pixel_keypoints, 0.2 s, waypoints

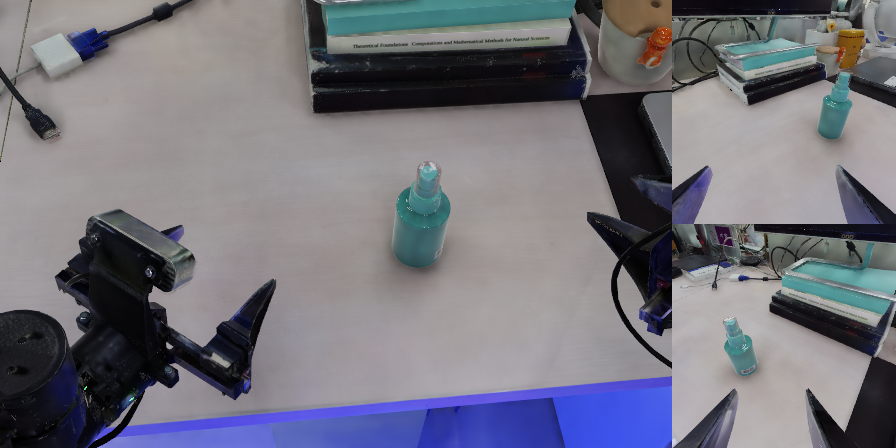R 216 -12 577, -63 -39 67, 75 -54 39, 49. L -93 30 599, 54 -59 60, 84 44 -32, 88. Camera 617, 0 -55 -83

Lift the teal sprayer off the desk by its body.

R898545504746507496790428498 L319720522480612514373513515
